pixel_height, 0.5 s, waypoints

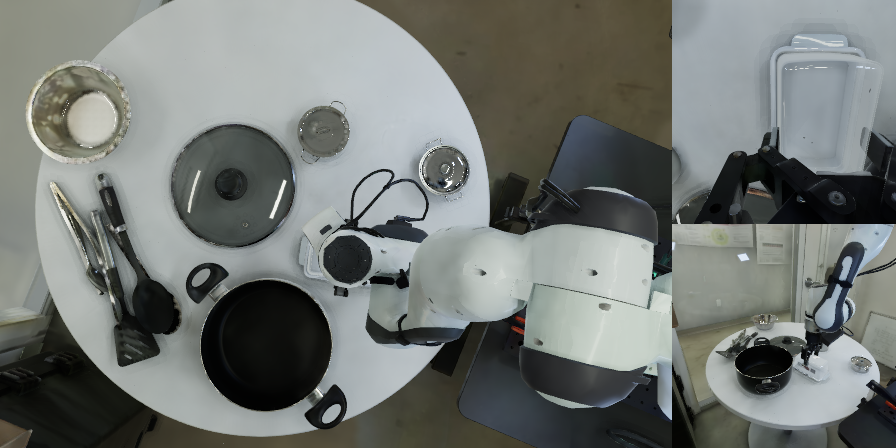R 7 1332 1, 0 100 0, -15 0 -99, 79. Camera 1393, -1 100 5, 100 1 0

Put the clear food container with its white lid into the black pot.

R346257118500500500460
